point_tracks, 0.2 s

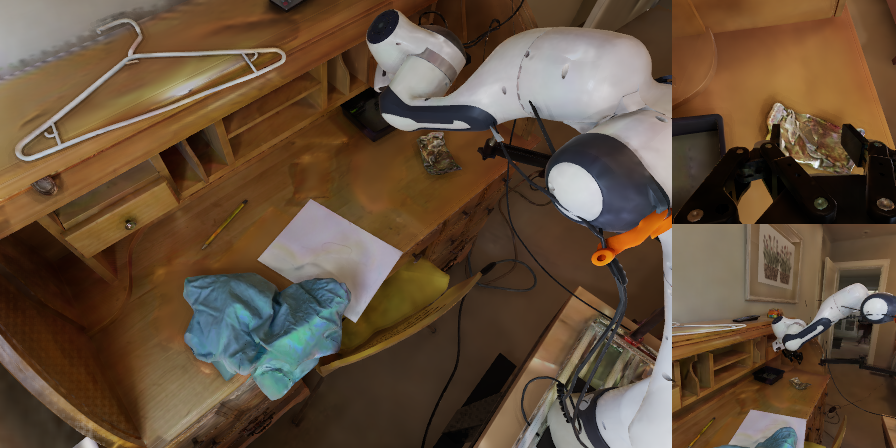R 254 -283 1011, 50 20 84, 50 73 -47, 56. Camera 1054, 0 -52 -86
0: (423.0, 86.8, 0.909)
1: (429.1, 101.1, 1.028)
2: (447.9, 119.2, 0.993)

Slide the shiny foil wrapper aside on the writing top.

0: (420.6, 107.4, 0.954)
1: (434.6, 110.9, 1.064)
2: (454.5, 130.1, 1.023)
